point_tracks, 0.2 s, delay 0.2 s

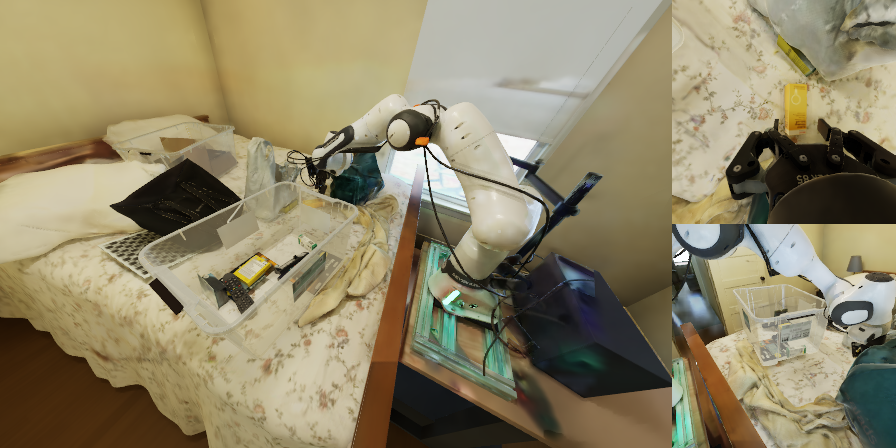R -103 -177 1126, -31 67 68, -24 -74 63, 71. Camera 679, 7 -78 -63
0: (323.4, 174.7, 1.045)
1: (319.2, 197.9, 1.097)
2: (316.2, 187.5, 1.154)

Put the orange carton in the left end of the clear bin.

0: (321.3, 182.4, 1.085)
1: (317.4, 204.3, 1.138)
2: (314.7, 194.0, 1.195)
